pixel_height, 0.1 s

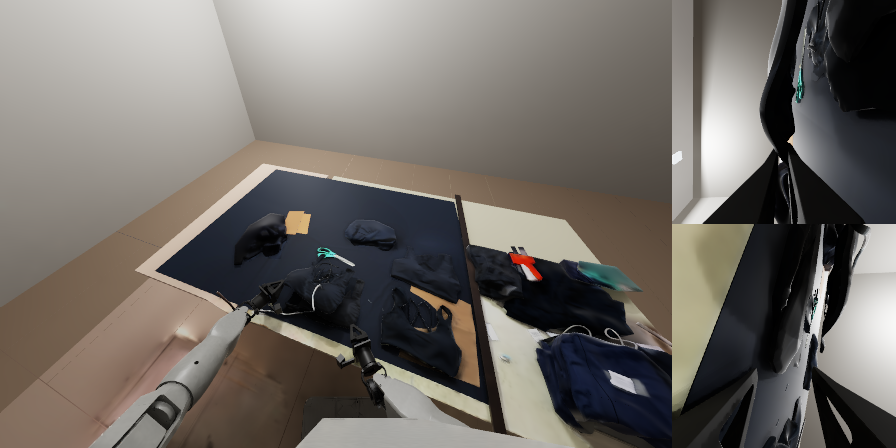R 73 878 218, -32 36 88, -12 -93 34, 55. L -255 831 410, 65 7 76, 1 99 -10, 9. Base. Camera 913, 0 72 69, 100 0 0

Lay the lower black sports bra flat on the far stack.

R352327039501500501501 L282283082500500500491 B500500500
